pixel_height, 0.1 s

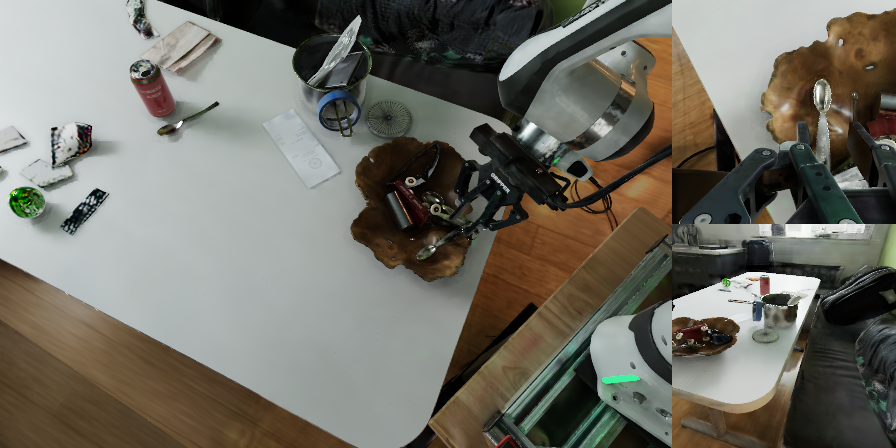R 217 689 353, -47 83 -31, -56 0 83, 34. Camera 803, -1 89 45, 100 1 0

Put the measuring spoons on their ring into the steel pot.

R461224089499504501499
